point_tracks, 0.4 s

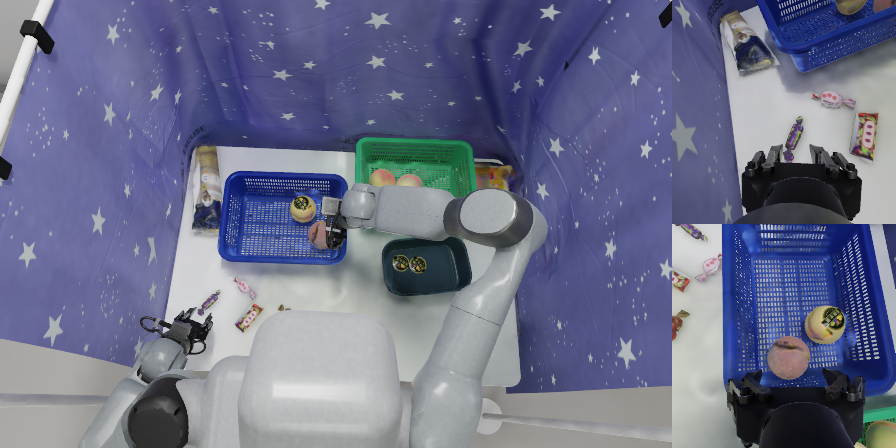R -16 13 1367, -25 19 95, 9 -97 22, 89. L -368 244 1346, 4 -24 97, 92 39 5, 42. Camera 1416, 1 -34 -94
0: (341.5, 220.2, 1.253)
1: (328.4, 247.8, 1.355)
2: (331.9, 210.0, 1.379)
10: (187.9, 331.9, 1.230)
11: (213.2, 316.6, 1.348)
12: (192.0, 308.0, 1.345)

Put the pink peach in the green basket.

0: (338.9, 221.0, 1.257)
1: (326.7, 249.0, 1.359)
2: (329.3, 211.0, 1.383)
10: (187.8, 331.8, 1.230)
11: (213.0, 316.5, 1.348)
12: (192.0, 307.9, 1.344)
